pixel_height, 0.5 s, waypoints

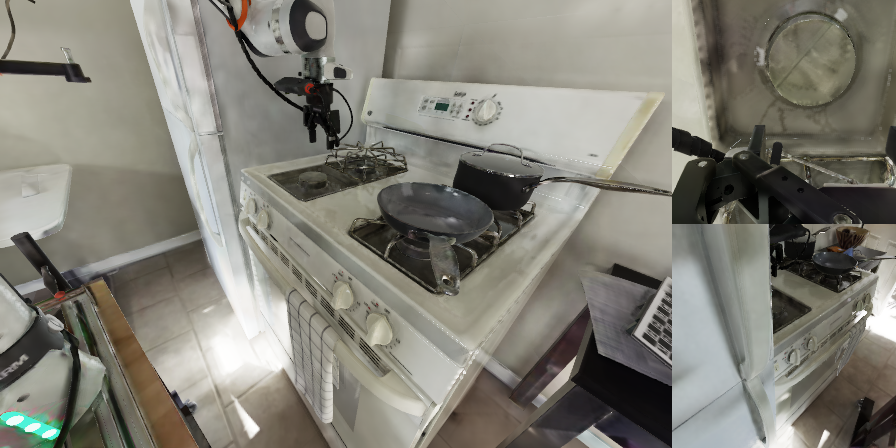R -37 187 740, 4 100 2, -60 1 80, 88. Camera 284, 2 53 85, 100 -4 0

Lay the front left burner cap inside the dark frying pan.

R309162057497498505500
